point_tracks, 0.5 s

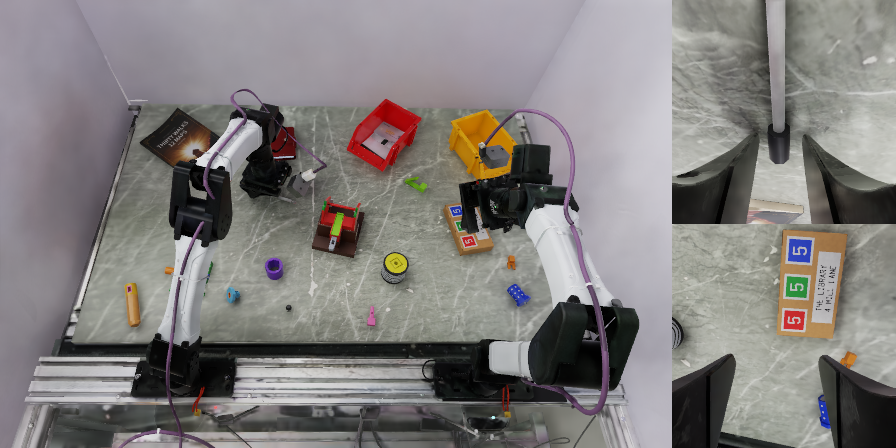R 308 -11 956, -18 -5 98, 96 -22 17, 71. L -201 -88 1145, 4 54 84, -32 80 -50, 38. Camera 953, 3 -52 -85
0: (511.5, 221.5, 0.838)
1: (460.3, 223.6, 0.948)
2: (498.9, 214.5, 0.963)
10: (248.4, 158.7, 1.044)
11: (253.3, 198.3, 1.131)
12: (262.5, 181.2, 1.159)

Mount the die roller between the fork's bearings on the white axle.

0: (511.5, 221.3, 0.838)
1: (460.4, 223.5, 0.948)
2: (499.0, 214.5, 0.963)
10: (246.4, 153.7, 1.027)
11: (254.8, 188.6, 1.123)
12: (257.9, 182.6, 1.133)
